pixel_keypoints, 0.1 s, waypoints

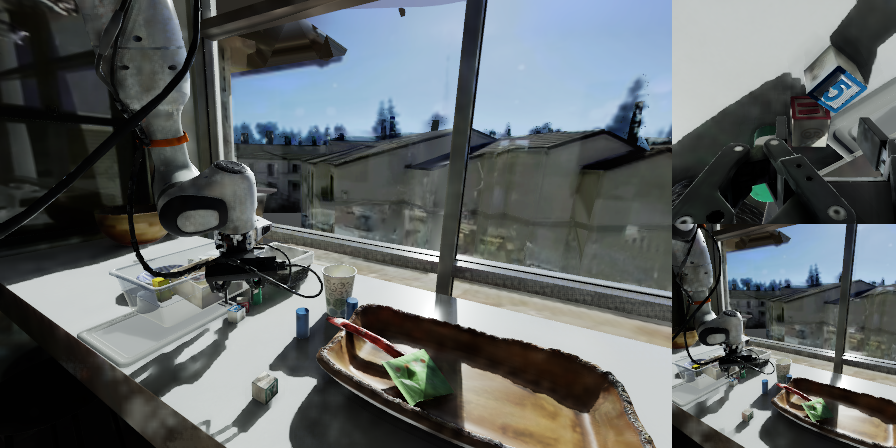R -241 184 731, -13 85 51, -95 3 -30, 56. Camera 389, 2 -98 -22

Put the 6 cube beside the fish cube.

R405560520421612519393617521
